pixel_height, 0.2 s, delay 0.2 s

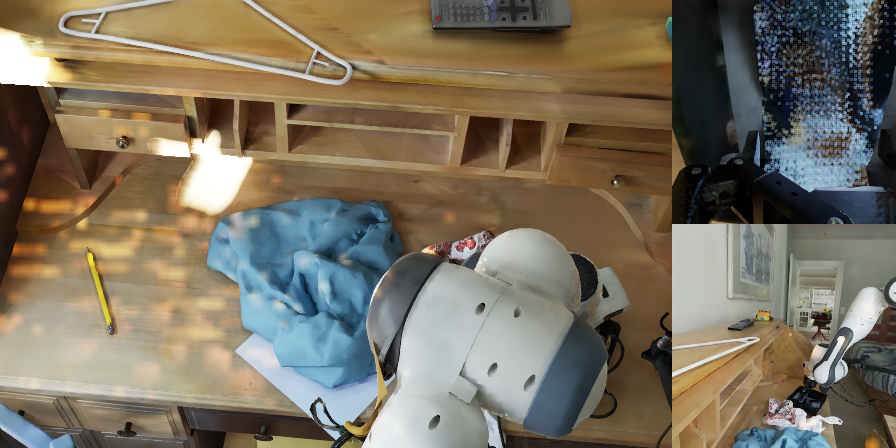R 348 1333 670, 18 96 22, -90 7 43, 83. Camera 1352, 0 83 56, 100 0 0

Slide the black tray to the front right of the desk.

R558334055500500500500
